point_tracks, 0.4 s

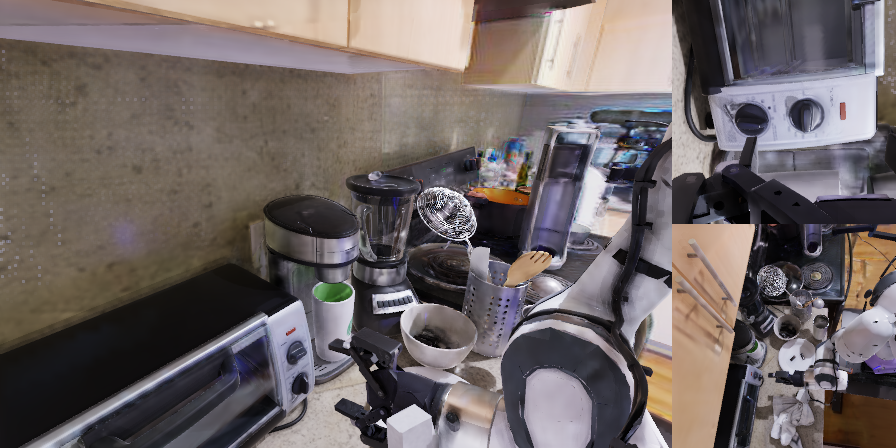R -2 215 469, -77 -2 64, -9 -99 -13, 86. Camera 524, 1 -93 -36
0: (411.2, 404.4, 0.393)
1: (337.7, 407.5, 0.476)
2: (331.3, 338.9, 0.462)

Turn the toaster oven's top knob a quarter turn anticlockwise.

0: (421.2, 402.1, 0.390)
1: (345.5, 402.5, 0.475)
2: (341.1, 333.8, 0.460)
